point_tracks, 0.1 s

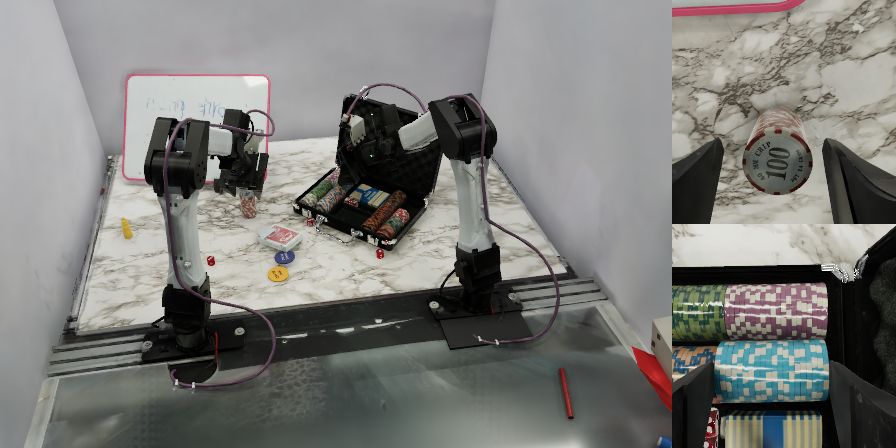R 32 -136 1536, -72 14 68, 54 -51 67, 67. L -229 -84 1469, 10 24 97, 99 11 -13, 61. Camera 928, 0 -78 -63
0: (382.2, 164.1, 1.454)
1: (339.1, 181.0, 1.506)
2: (356.0, 166.5, 1.565)
10: (234.4, 176.6, 1.353)
11: (262.3, 192.9, 1.463)
12: (232.1, 189.8, 1.474)

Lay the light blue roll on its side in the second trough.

0: (382.4, 165.1, 1.457)
1: (343.5, 178.4, 1.523)
2: (352.5, 170.6, 1.554)
10: (234.7, 184.9, 1.362)
11: (262.9, 201.9, 1.471)
12: (232.7, 198.5, 1.483)
